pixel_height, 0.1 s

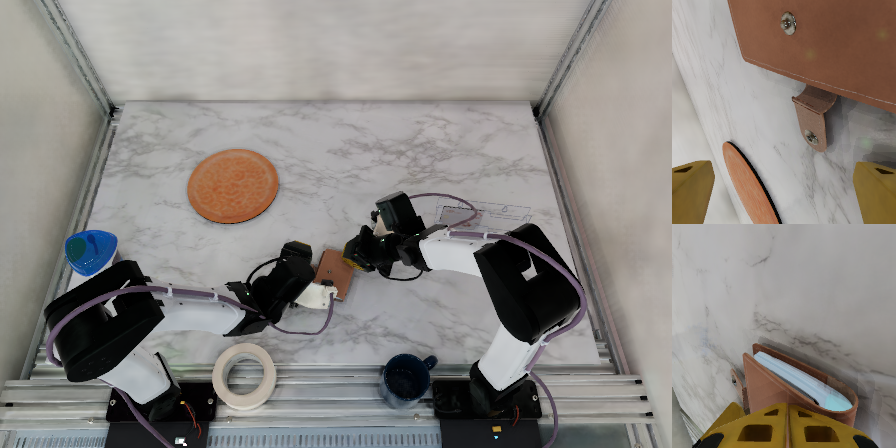R 35 912 452, -67 72 19, 68 69 -23, 0. L -69 903 428, 22 63 75, -25 78 -58, 69. Camera 944, 1 86 51, 100 -1 0

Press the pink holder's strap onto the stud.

R348261023499499498500 L301265040500508499495
